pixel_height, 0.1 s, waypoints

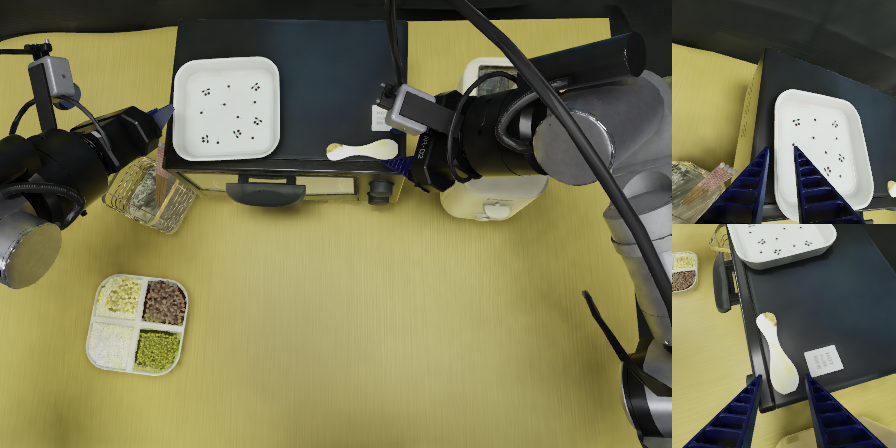R 45 621 220, -65 73 21, 28 -3 96, 44. L -266 596 267, 28 63 73, 90 -43 3, 26. Camera 844, -5 98 18, 100 5 0

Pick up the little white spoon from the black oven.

R389147216502501500499 L161110248500500500501
